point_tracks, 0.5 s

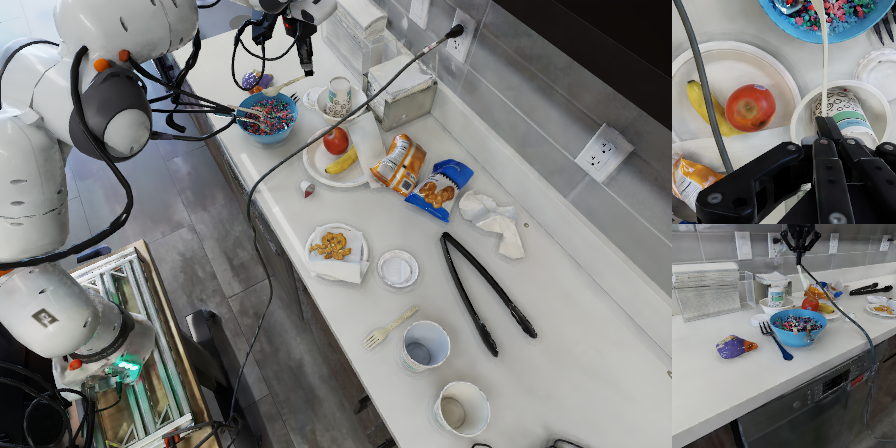R -68 -381 991, 7 48 88, -10 -87 48, 2. Camera 880, 0 -51 -86
0: (301.2, 27.0, 0.886)
1: (308.8, 74.0, 0.986)
2: (308.2, 67.8, 0.997)

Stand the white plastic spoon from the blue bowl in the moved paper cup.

0: (303.3, 55.7, 0.766)
1: (322.7, 106.7, 0.857)
2: (323.4, 100.4, 0.867)
